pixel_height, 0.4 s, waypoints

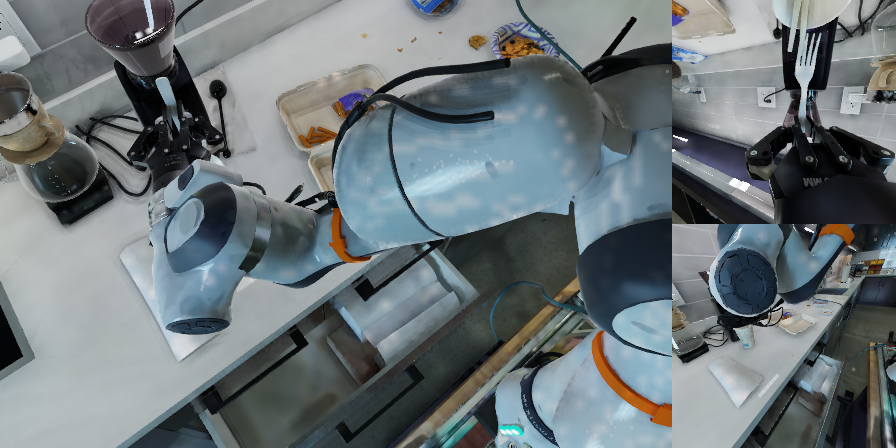R -238 569 469, -25 10 96, -97 -1 -25, 14. Camera 836, 0 89 45, 100 0 0

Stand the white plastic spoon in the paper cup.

R183135219506500500486
